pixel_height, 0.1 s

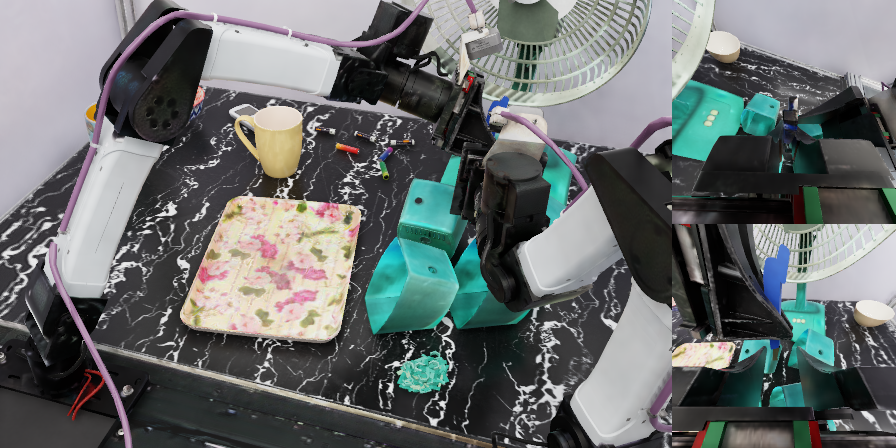R 203 549 808, 11 3 99, 99 6 -11, 48. L 212 518 828, 93 30 -19, -12 -23 -96, 11. Camera 714, 0 61 79, 100 0 0

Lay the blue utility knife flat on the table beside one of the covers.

R490181167502501500499 L500158192502500500489
